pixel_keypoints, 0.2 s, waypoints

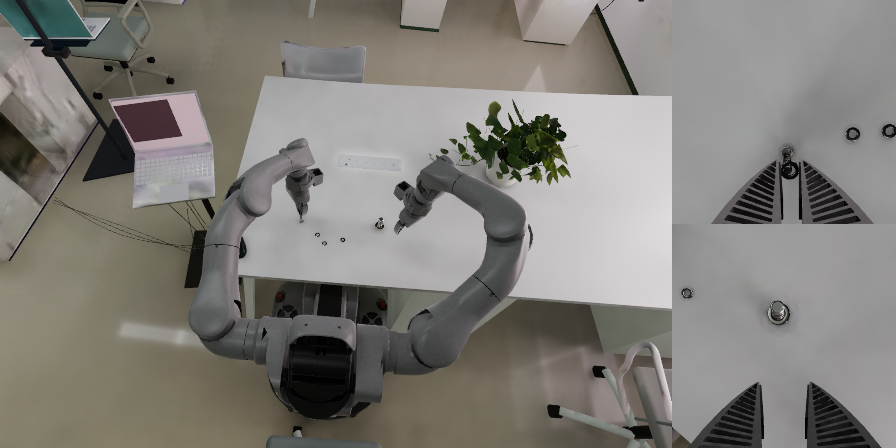R 247 15 1355, -10 41 91, 81 -49 32, 43. L -137 -49 1441, -3 51 86, 53 74 -42, 17. Camera 1293, 3 -51 -86

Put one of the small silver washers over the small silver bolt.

R575485500559512500572500500 L464456502467486504463479500
